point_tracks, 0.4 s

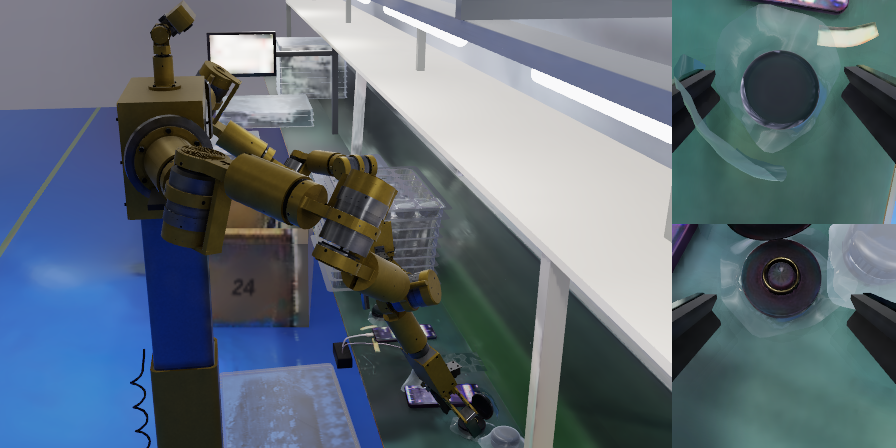R 257 403 1604, 45 73 52, 47 30 -83, 81. L 125 220 2091, 11 99 2, -95 11 -30, 81. Camera 958, 0 -94 -34
0: (440.0, 385.0, 1.542)
1: (447.7, 409.6, 1.646)
2: (477.6, 434.8, 1.562)
10: (378.1, 261.9, 2.088)
11: (365.1, 309.4, 2.076)
12: (400.5, 304.1, 2.106)

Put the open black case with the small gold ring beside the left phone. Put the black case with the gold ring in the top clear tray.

0: (440.2, 386.9, 1.544)
1: (447.9, 410.9, 1.648)
2: (478.0, 436.6, 1.564)
10: (377.7, 263.2, 2.090)
11: (364.6, 310.8, 2.078)
12: (400.4, 305.2, 2.108)
